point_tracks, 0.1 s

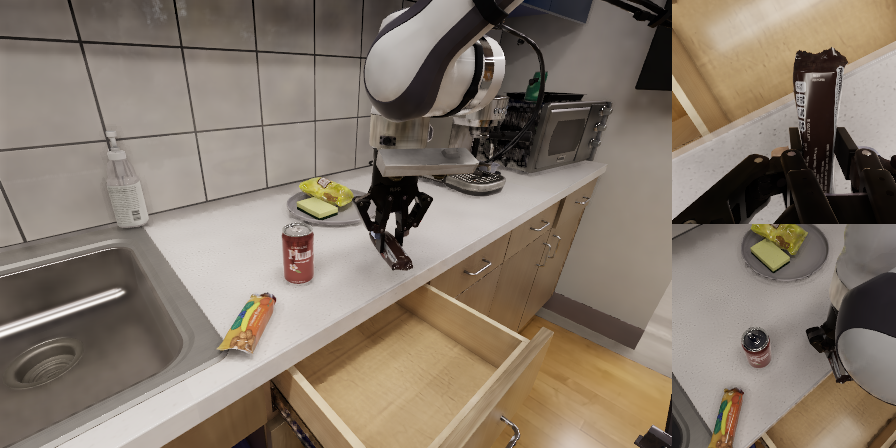R 94 35 573, -1 92 38, -97 8 -23, 30. Camera 545, 2 -91 -42
0: (394.8, 176.9, 0.527)
1: (402.4, 242.4, 0.579)
2: (375.9, 245.1, 0.567)

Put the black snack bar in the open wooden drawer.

0: (395.7, 175.6, 0.526)
1: (402.4, 241.0, 0.579)
2: (376.2, 243.5, 0.568)
